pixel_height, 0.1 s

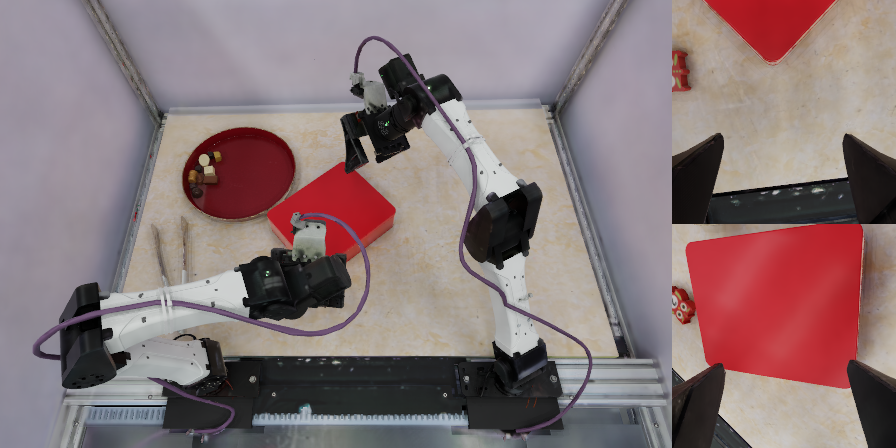R 35 754 577, -58 79 19, 73 40 56, 89. L -72 819 319, 12 76 64, 99 -5 -14, 89. Camera 959, -3 87 49, 100 3 0

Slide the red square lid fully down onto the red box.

R364161205500500500499 L308287136501498505501
